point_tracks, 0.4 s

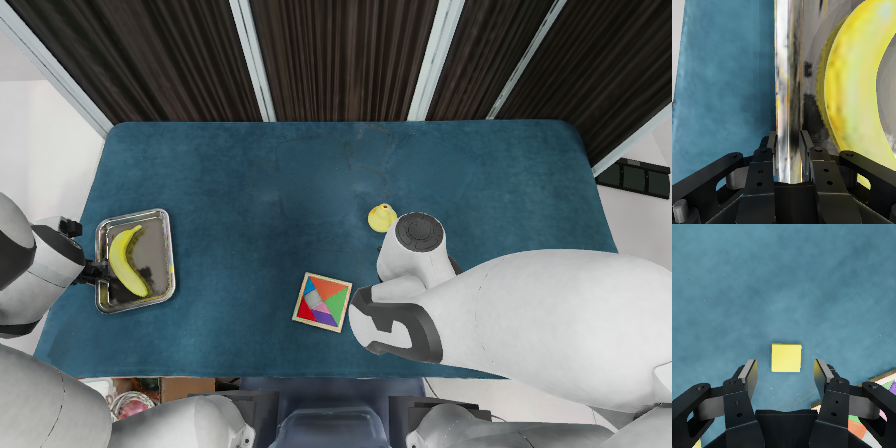R 121 145 819, 0 41 91, -64 70 -31, 51. L -580 134 875, 0 40 92, 96 -24 11, 19. Camera 877, 0 -40 -92
0: (397.1, 272.5, 0.709)
1: (398.2, 276.2, 0.830)
2: (379.6, 299.5, 0.808)
10: (63.5, 264.5, 0.765)
11: (105.9, 277.0, 0.878)
12: (89.4, 281.1, 0.873)

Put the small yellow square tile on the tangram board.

0: (392.6, 272.2, 0.722)
1: (394.7, 276.1, 0.843)
2: (375.6, 298.6, 0.821)
10: (57.8, 262.6, 0.749)
11: (97.9, 276.9, 0.860)
12: (89.1, 279.1, 0.858)
